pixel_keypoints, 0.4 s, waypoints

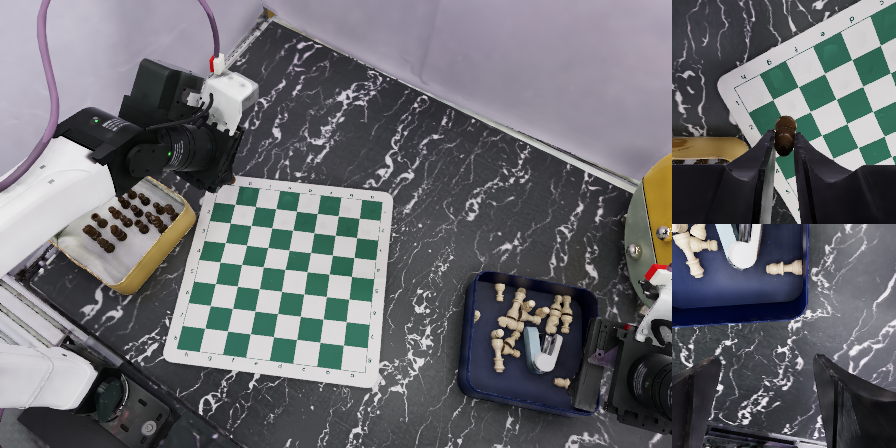R 326 202 575, 9 9 99, 97 23 -11, 69. L -167 -81 721, 33 -12 94, 83 51 -23, 14. Camera 768, -1 -40 -92

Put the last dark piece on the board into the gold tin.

R828799500730735500810767500 L234492504306480506296470501
